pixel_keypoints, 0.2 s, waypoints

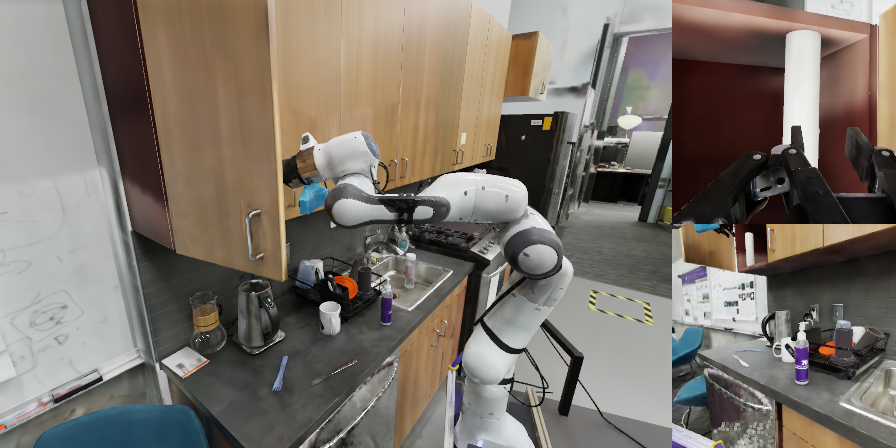R -221 -96 847, -88 23 40, -34 28 -90, 37. Camera 951, 0 -95 -30

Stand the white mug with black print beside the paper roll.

R453426503423444507408450498
